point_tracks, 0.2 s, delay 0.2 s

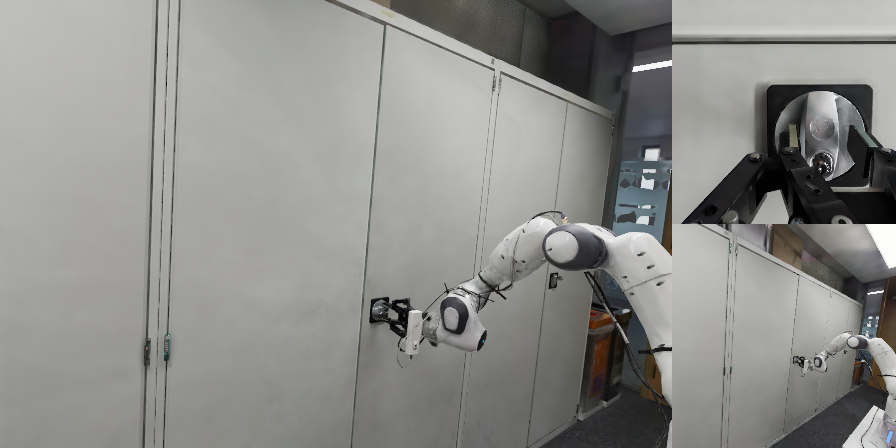R 167 305 1372, -78 -11 61, 7 -99 -9, 41. Camera 650, 7 -99 -8
0: (415.2, 320.7, 1.298)
1: (383.2, 320.3, 1.375)
2: (384.7, 303.1, 1.370)

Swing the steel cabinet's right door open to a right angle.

0: (415.1, 320.7, 1.299)
1: (383.1, 319.8, 1.375)
2: (384.5, 303.7, 1.369)
